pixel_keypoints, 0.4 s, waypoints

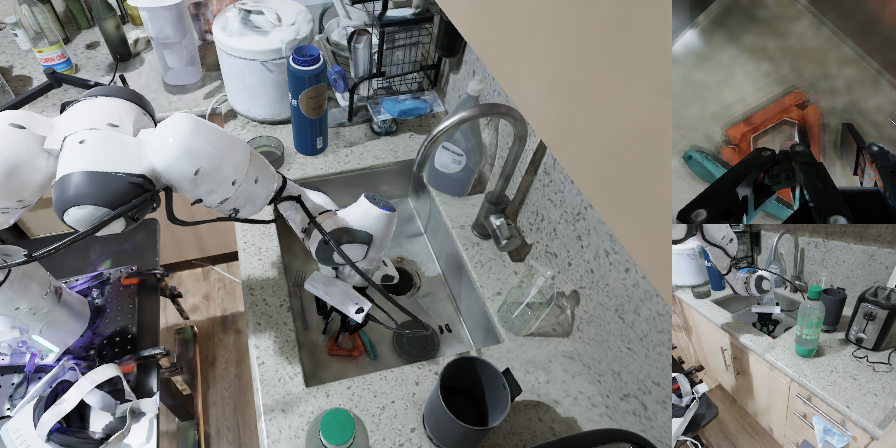R -6 245 1014, -26 84 48, -83 -45 34, 30. Camera 822, 0 -62 -79

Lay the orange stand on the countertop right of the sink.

R514603506503666511496660501
